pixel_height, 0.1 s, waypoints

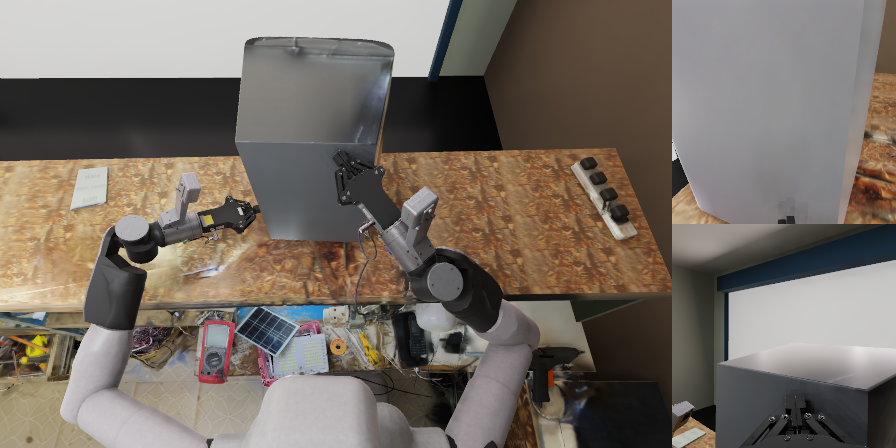R 11 504 371, -62 -31 72, 76 0 65, 0. L -173 774 424, 84 31 44, 46 0 -89, 0. Camera 1207, 1 90 45, 100 -1 0

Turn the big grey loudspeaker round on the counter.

R349145712500503500500 L265208441500500500500
